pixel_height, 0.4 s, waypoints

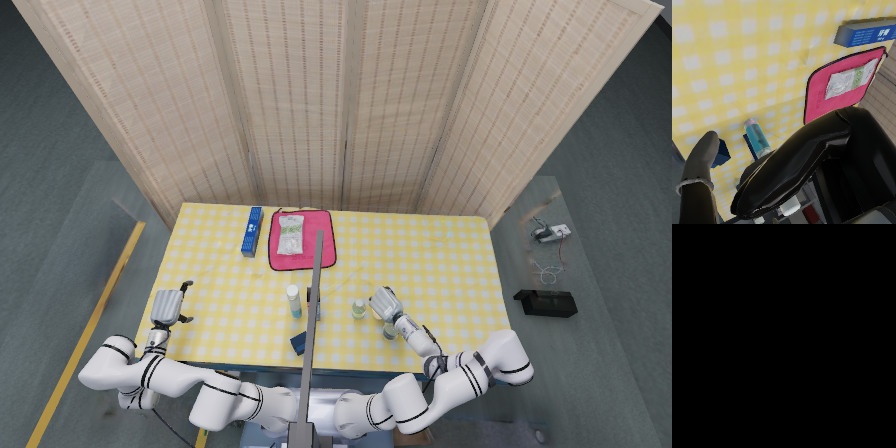R 208 1201 435, 17 96 22, -78 0 63, 54, tips -16 92 127, -25 136 137, -30 87 92, -42 91 72, -59 88 68. L -442 1145 425, 47 77 44, -5 -47 88, 99, tips 11 66 139, 22 155 138, 32 82 94, 39 80 74, 53 87 60. Camera 1418, 2 84 54, 100 -3 0

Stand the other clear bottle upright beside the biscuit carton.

R396318224522484484498t500499501 L191301273500500500503t500500500i500500500m500500500
